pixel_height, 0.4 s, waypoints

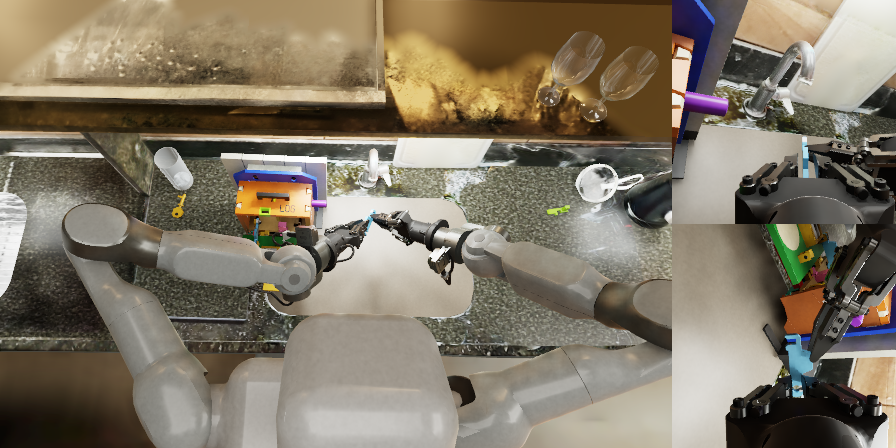R 111 1074 395, -70 56 45, -39 -82 42, 13. L 83 1053 377, 54 59 60, 82 -52 -22, 19. Camera 1217, 1 94 33, 100 -1 0

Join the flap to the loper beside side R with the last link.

R374218143500500500487 L366221157499501500500
